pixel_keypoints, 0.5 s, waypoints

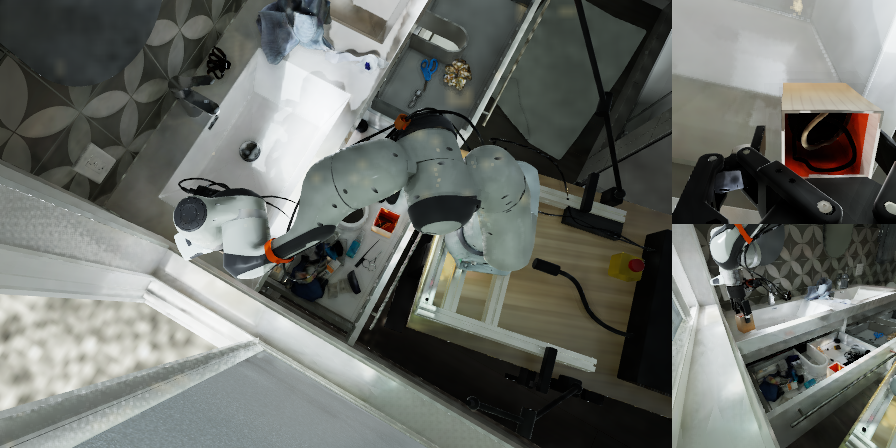R -272 56 1161, 2 21 98, 96 27 -7, 88. Camera 1194, 0 -21 -98

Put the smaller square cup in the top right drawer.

R389519501381523501419539501
